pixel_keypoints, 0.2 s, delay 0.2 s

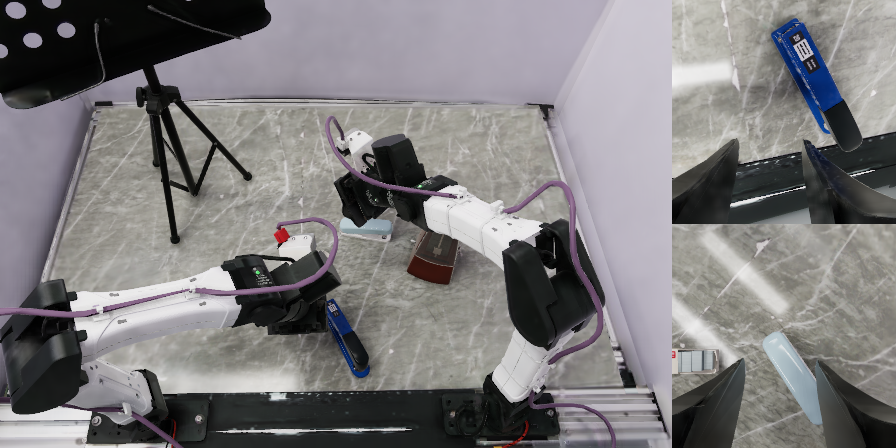R 38 -45 1012, -55 -12 83, 71 -59 38, 56. L -51 169 891, 19 14 97, 98 -8 -18, 49. Camera 952, 2 -53 -85

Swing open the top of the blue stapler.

R558474500504483499533448501 L486636483520640486480661476
